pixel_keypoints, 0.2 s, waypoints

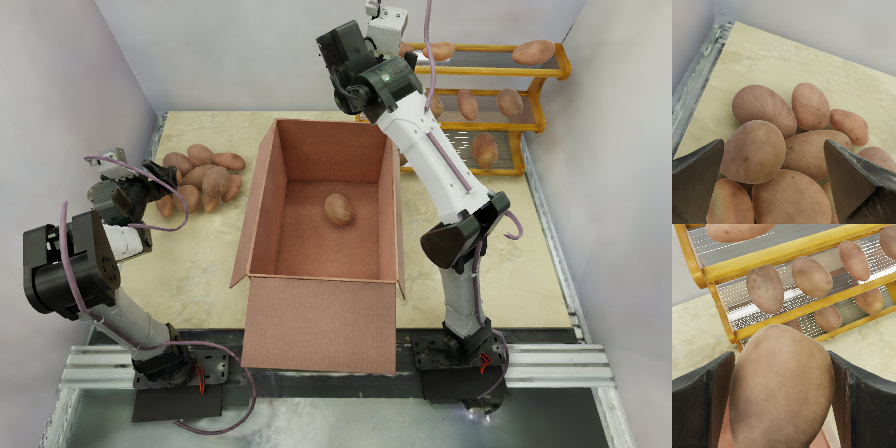R 97 -274 721, 40 -54 74, 91 33 -25, 72. L -452 -130 912, -5 -81 58, 95 -22 -22, 80. Camera 859, 1 -48 -88

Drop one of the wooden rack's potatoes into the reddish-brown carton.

R526324505535294499559302513 L311482503341419504306436506
